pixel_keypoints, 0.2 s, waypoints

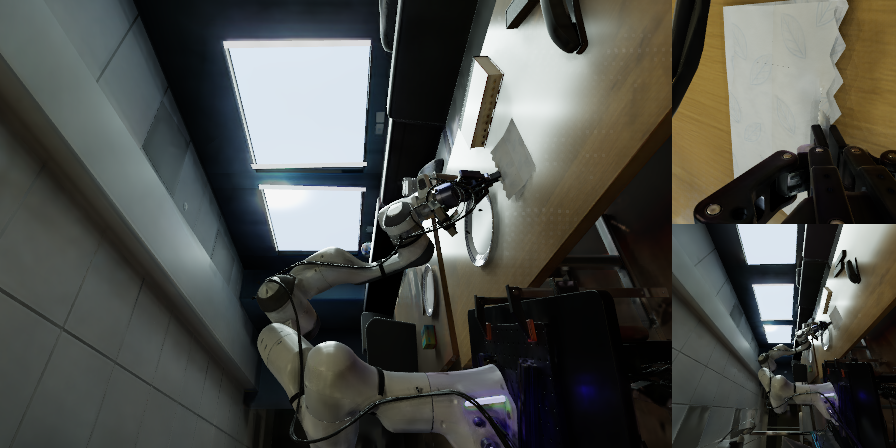R 435 -127 1052, 83 -34 -44, 56 55 62, 8. Camera 442, -100 0 2

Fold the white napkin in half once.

R617455499658427502660434498
